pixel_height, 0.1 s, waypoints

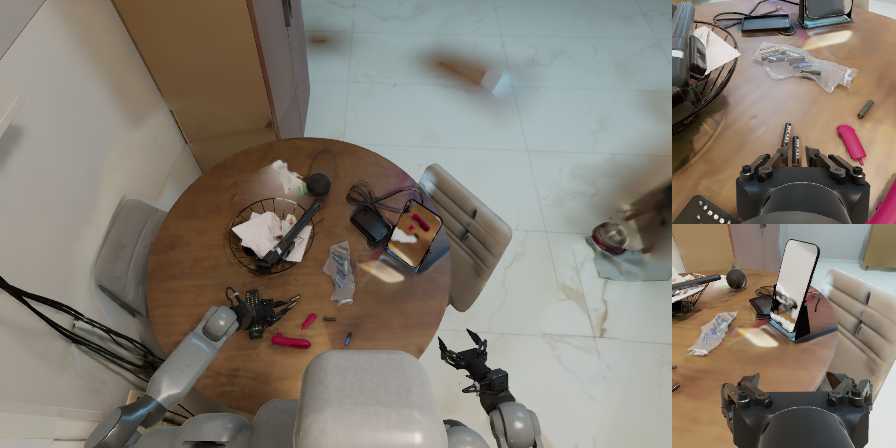R 318 1146 278, -21 56 80, 97 0 25, 89. L -197 1297 414, 58 69 43, 60 0 -80, 24. Camera 1325, -2 87 50, 100 2 0

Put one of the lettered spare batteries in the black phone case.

L287307022500502500501
